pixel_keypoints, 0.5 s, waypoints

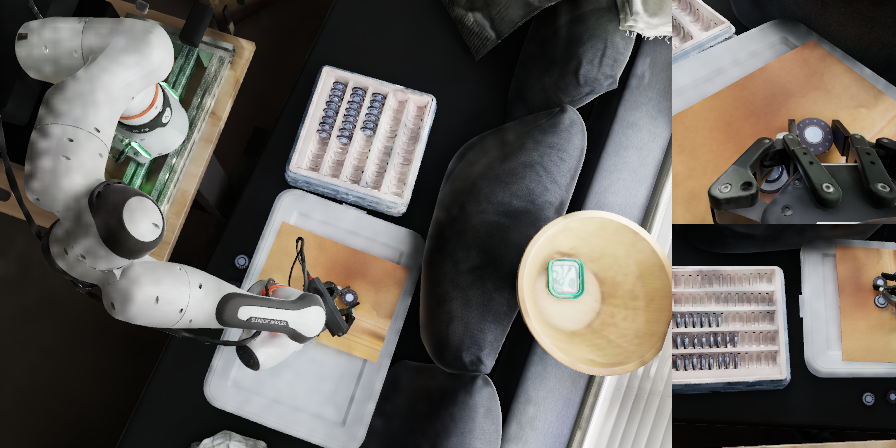R 35 182 1362, 63 -25 74, 51 85 -14, 41. Camera 1200, 0 -22 -98

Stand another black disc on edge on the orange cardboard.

R484604456507588470511599472
